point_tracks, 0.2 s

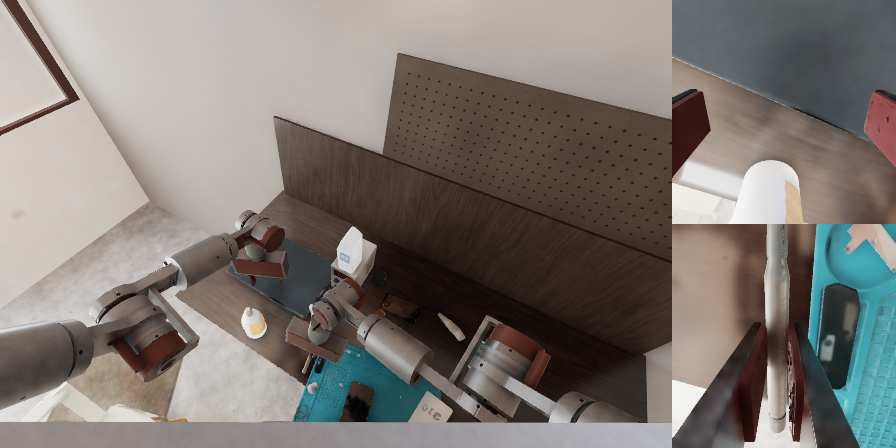R -69 368 919, -15 58 80, 92 37 -10, 10. L -219 185 1014, -1 63 77, 99 9 -7, 78. Base. Camera 981, 1 -64 -76
0: (316.2, 339.9, 0.823)
1: (307.3, 350.1, 0.921)
2: (316.8, 354.3, 0.918)
10: (260.2, 261.8, 0.921)
11: (282.0, 284.1, 1.010)
12: (251.8, 280.8, 1.017)
base: (0.000, 0.000, 0.000)

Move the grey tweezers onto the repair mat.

0: (316.7, 339.8, 0.833)
1: (309.0, 350.4, 0.930)
2: (315.4, 353.1, 0.929)
10: (260.1, 261.8, 0.921)
11: (281.9, 284.1, 1.010)
12: (251.8, 280.8, 1.017)
